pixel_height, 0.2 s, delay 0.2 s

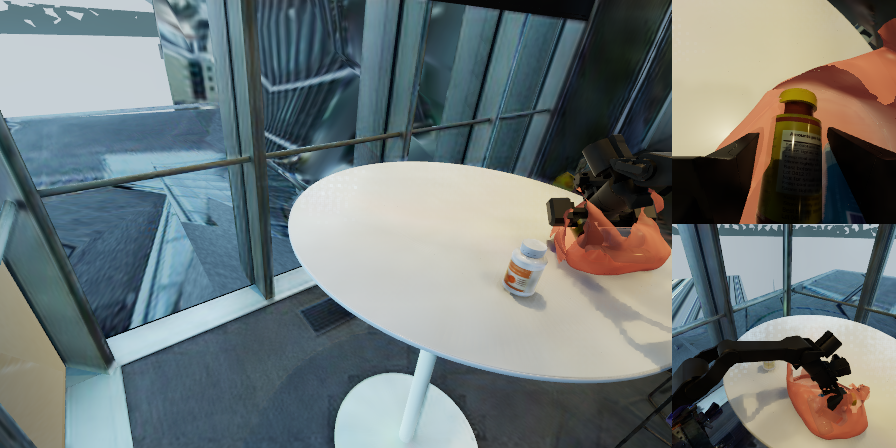R 595 357 664, 29 75 60, 95 -18 -25, 58. Camera 395, 2 49 87, 100 -4 0

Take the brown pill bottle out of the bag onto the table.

R584225033500500500501
